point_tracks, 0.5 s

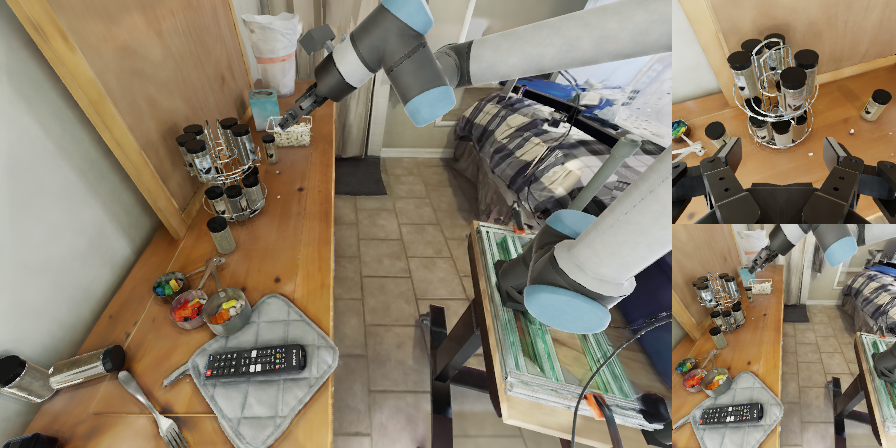R -94 -226 578, -73 33 60, 31 -63 71, 72. Camera 532, 1 -72 -70
0: (332.4, 81.3, 0.505)
1: (282.2, 125.8, 0.545)
2: (300.6, 110.4, 0.610)

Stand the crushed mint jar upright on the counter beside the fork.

0: (317.4, 90.1, 0.531)
1: (266.7, 128.6, 0.561)
2: (282.5, 111.2, 0.626)
